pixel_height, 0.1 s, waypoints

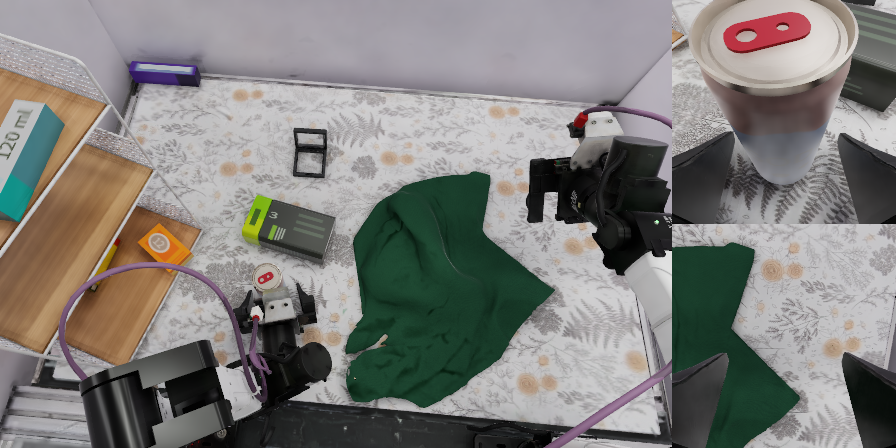R 384 652 327, 6 70 71, 99 -15 5, 92. L -103 818 203, -19 16 97, 98 1 19, 87. Camera 854, 2 92 39, 100 -2 0

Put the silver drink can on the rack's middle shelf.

R560196202 L274292036500500501499
